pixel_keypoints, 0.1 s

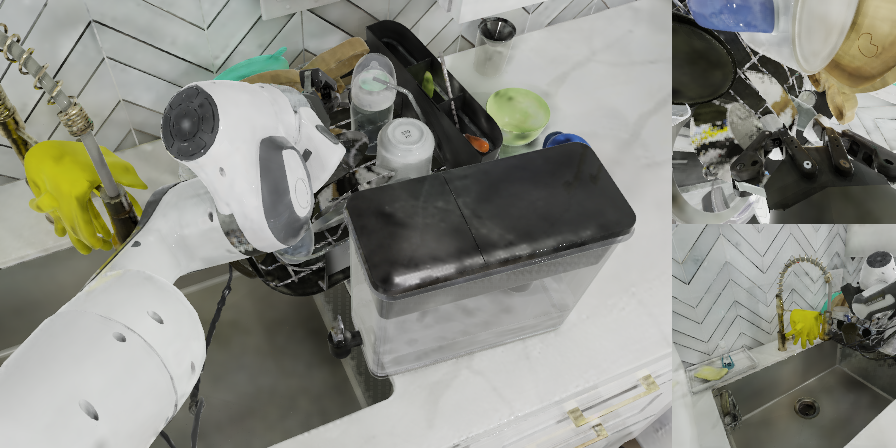R 8 -137 917, 42 -13 90, -8 -99 -11, 47. Camera 832, -1 -57 -82

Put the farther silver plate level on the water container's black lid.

R464348497508387497504308495
